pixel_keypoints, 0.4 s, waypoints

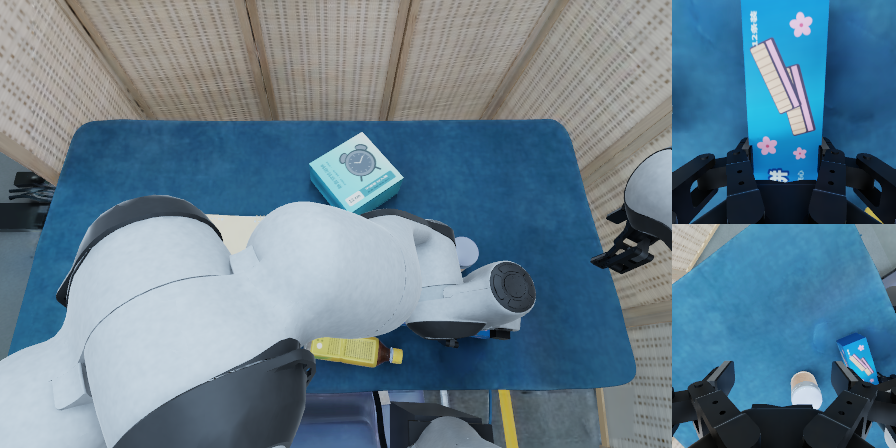R 455 27 602, -2 37 93, -53 79 -32, 85. L 229 204 785, -3 37 93, -16 92 -37, 46. Camera 838, 2 -37 -93

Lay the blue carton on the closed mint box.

R831481500777488500759562500 L624603447602642454605596456
